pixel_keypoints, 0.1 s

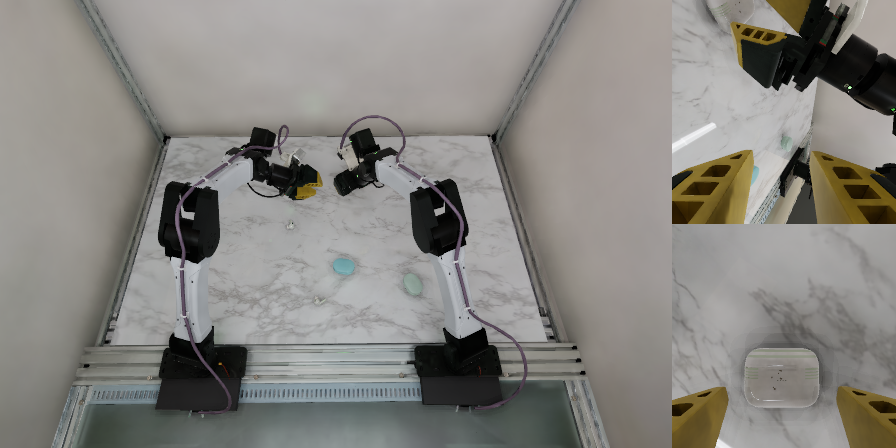R 48 -132 1137, -27 9 96, 83 -48 28, 74. L -53 -98 1009, 88 24 41, 48 -47 -75, 38. Camera 951, 1 -51 -86

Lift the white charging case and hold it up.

R528429513502453511529431513 L440427500485439503477454497
